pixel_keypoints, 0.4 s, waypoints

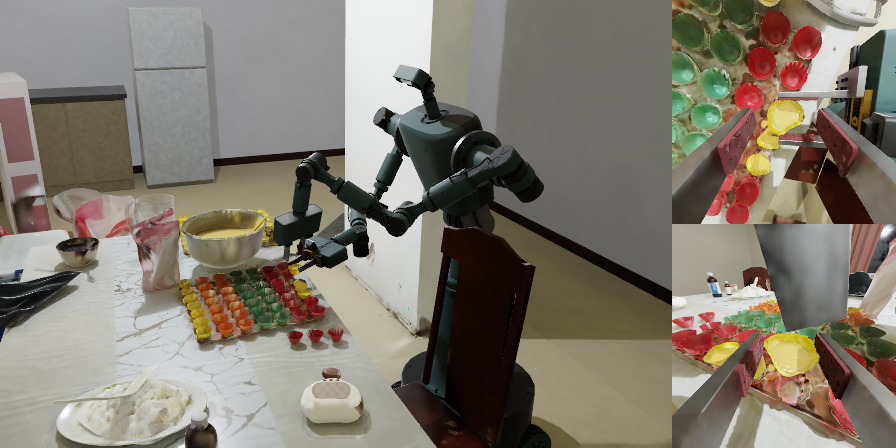R -119 126 1855, -71 37 -60, -70 -25 67, 39. L -127 89 1838, -15 82 55, 72 -29 63, 47. Camera 827, 0 -94 -34

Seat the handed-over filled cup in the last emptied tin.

R489539500466566502456559499 L463497501467540502448553499
